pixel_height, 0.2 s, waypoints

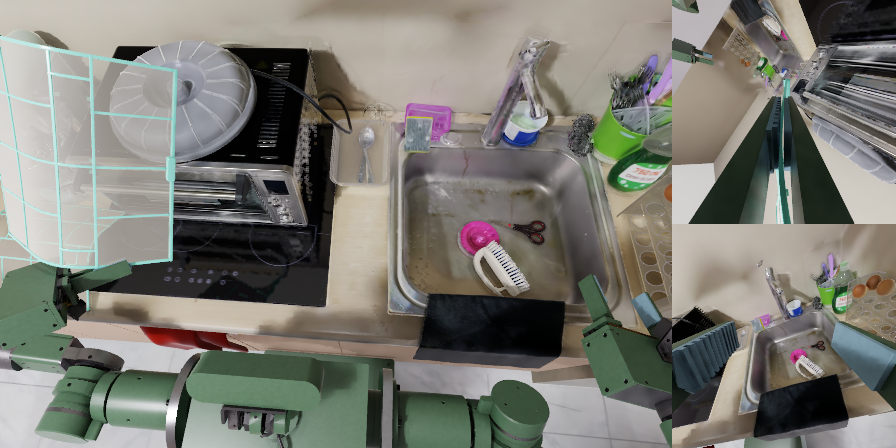R 371 555 132, 8 37 93, 93 32 -20, 86. L -369 564 187, 83 29 47, -55 56 62, 3. Camera 891, -4 91 41, 100 5 0

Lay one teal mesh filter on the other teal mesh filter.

R617295336500500500500 L092270314497480479497
